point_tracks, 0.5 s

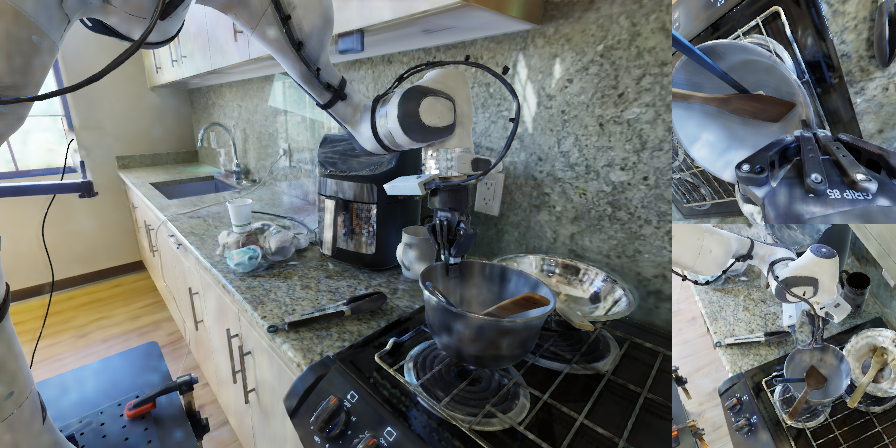R 213 84 613, 6 99 10, -24 -9 97, 4. Camera 420, -1 -95 -33
0: (448.9, 204.6, 0.601)
1: (454.5, 270.7, 0.602)
2: (447.1, 267.9, 0.625)

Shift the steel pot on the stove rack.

0: (450.1, 189.0, 0.590)
1: (455.1, 256.2, 0.592)
2: (448.8, 254.3, 0.611)
